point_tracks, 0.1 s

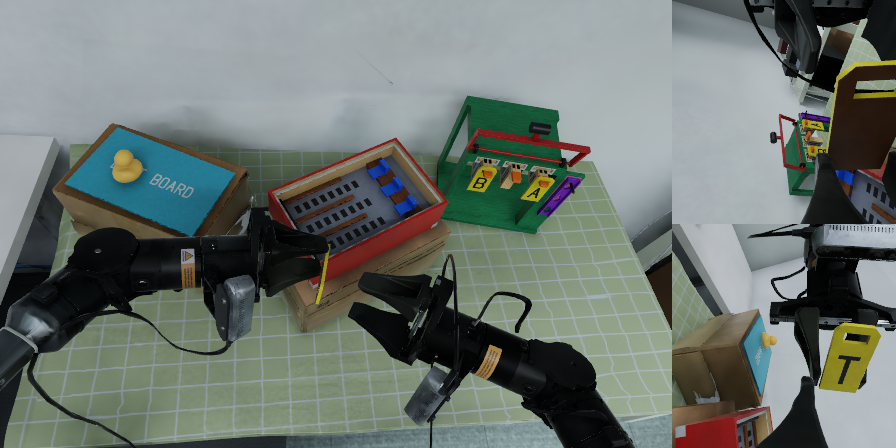R 34 86 525, -91 -38 16, 17 -70 -69, 51. L -26 40 550, 95 -3 31, -20 71 68, 33. Camera 849, 9 -51 -86
0: (466.5, 343.4, 0.506)
1: (359.4, 317.1, 0.550)
2: (372.7, 280.1, 0.501)
10: (210.4, 262.5, 0.514)
11: (310.7, 271.5, 0.569)
12: (318.1, 241.9, 0.532)

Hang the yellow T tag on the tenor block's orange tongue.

0: (452.7, 331.4, 0.507)
1: (346.1, 307.0, 0.549)
2: (359.8, 266.9, 0.502)
10: (210.4, 262.4, 0.514)
11: (311.2, 269.6, 0.566)
12: (317.6, 243.9, 0.535)
